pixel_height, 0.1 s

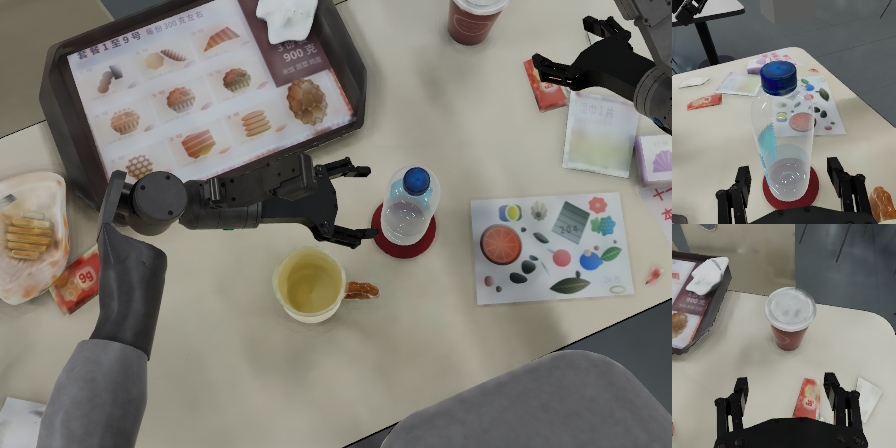R 275 919 463, -48 58 66, 80 -2 60, 72. L 36 997 288, 94 34 11, 11 0 -99, 72. Camera 1134, 0 97 25, 100 0 0

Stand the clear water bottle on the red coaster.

L347199163500500500501
